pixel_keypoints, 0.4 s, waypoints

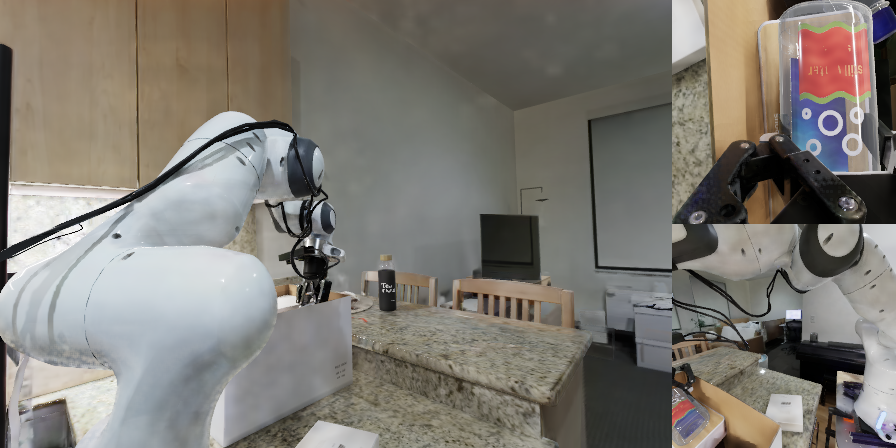R -76 262 925, -10 91 -40, -65 25 72, 58. Camera 455, -3 -100 2

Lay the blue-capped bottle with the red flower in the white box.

R477580499481641492461641506
